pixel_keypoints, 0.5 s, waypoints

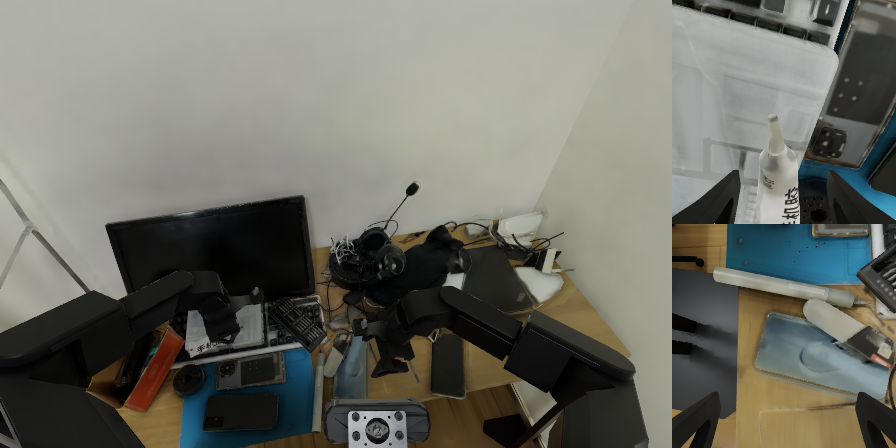R 77 285 862, -50 68 53, -18 -68 71, 83. L -259 253 942, 3 68 73, 40 66 -64, 53. Camera 946, -1 -69 -72

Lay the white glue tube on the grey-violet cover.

R568649495541728495529660498 L376623512393684509384643513
